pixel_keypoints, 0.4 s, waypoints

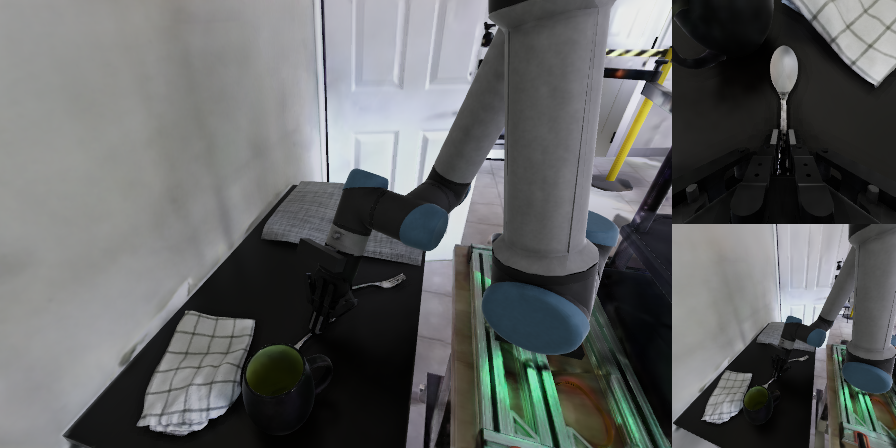R -33 191 644, -31 94 16, -75 -35 57, 8. Camera 533, -3 -84 -54

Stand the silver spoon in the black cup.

R494467340479572351471566346
